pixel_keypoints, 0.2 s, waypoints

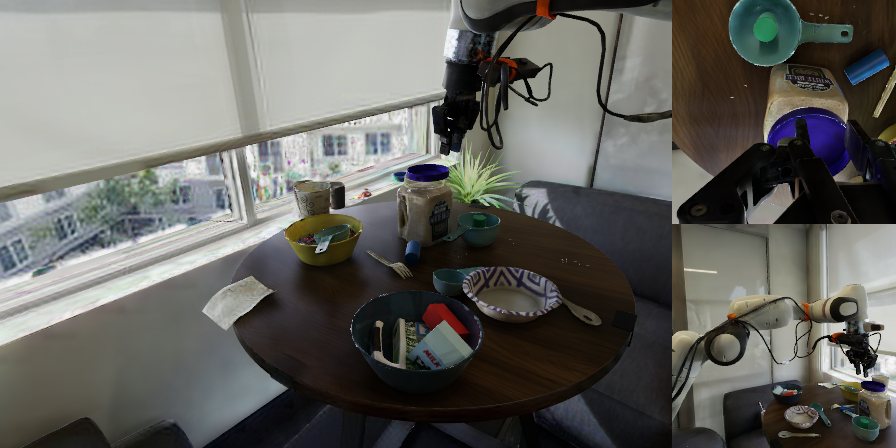R 236 -157 820, -4 87 48, -76 29 -59, 33. Camera 412, -8 -92 -38

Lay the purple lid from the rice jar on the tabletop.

R594317518587399524575406528
